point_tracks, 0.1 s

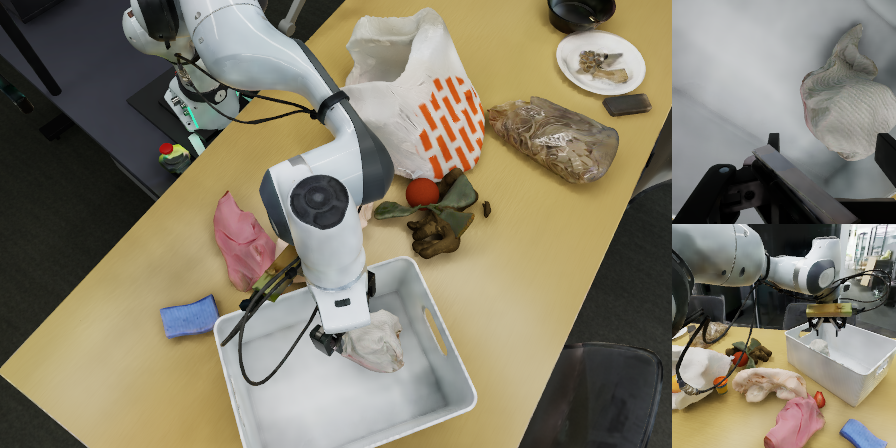R 22 179 845, 12 61 79, 57 -69 44, 71. Camera 1012, 0 -45 -89
0: (341.3, 295.4, 0.751)
1: (333.7, 352.3, 0.825)
2: (364.1, 309.9, 0.866)

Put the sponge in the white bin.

0: (315.6, 286.1, 0.747)
1: (313.7, 342.8, 0.824)
2: (340.4, 297.6, 0.865)
